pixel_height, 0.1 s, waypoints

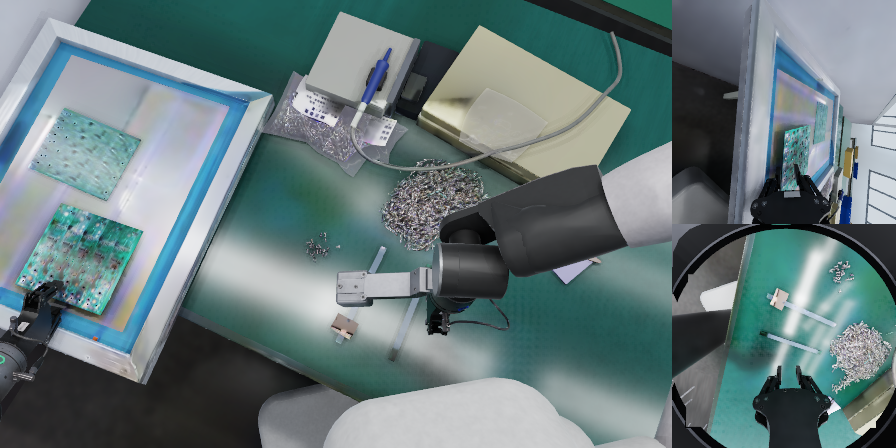R 140 983 168, 0 100 0, 7 0 100, 26. L -425 1017 195, 13 67 73, 13 -74 66, 25. Camera 1070, 0 96 29, 100 0 0

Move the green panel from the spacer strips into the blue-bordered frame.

R432310087500499500501 L042307091519499495501
